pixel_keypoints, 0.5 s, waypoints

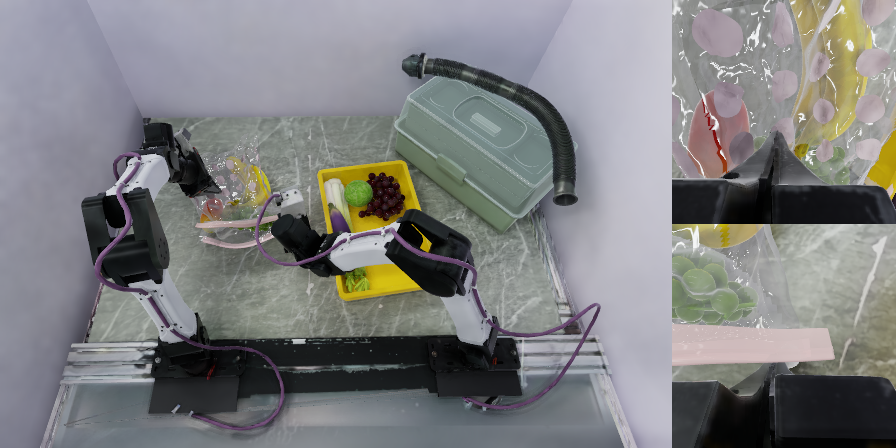R -118 12 1035, -36 -46 81, 91 -35 21, 0. L -305 -92 1039, 27 -2 96, 84 -49 -25, 0. Camera 942, 1 -51 -86

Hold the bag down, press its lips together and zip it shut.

R470540491451506491458502491 L352437511381436511375442511
